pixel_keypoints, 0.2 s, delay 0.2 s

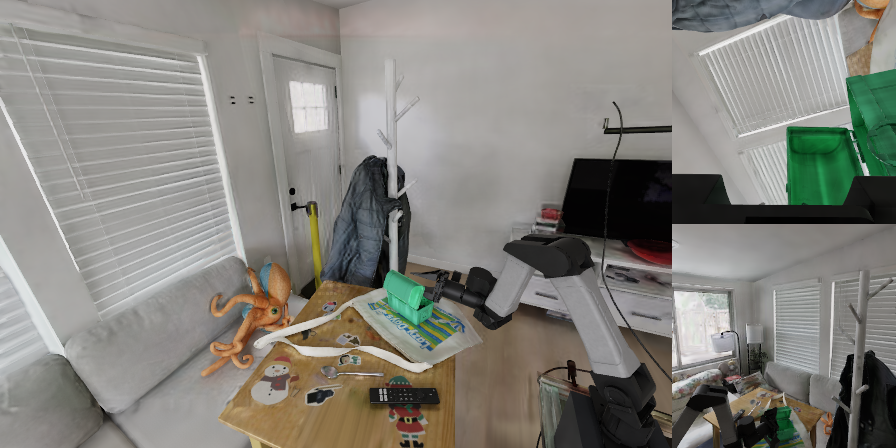R 238 171 837, -84 -27 48, -24 96 12, 31. Camera 621, -6 -93 -36

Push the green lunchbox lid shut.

R618606511581570511576597511
